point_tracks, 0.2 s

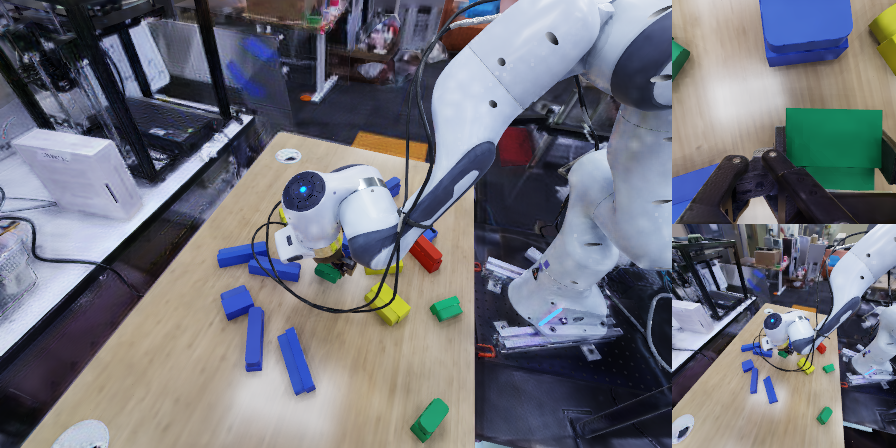R -10 101 794, 13 44 89, 87 38 -31, 64. Camera 693, 5 -69 -72
0: (324.4, 246.9, 0.688)
1: (317.4, 258.5, 0.807)
2: (347.2, 272.7, 0.781)

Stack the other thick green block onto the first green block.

0: (336.8, 245.5, 0.657)
1: (334.7, 270.1, 0.760)
2: (352.4, 275.0, 0.747)
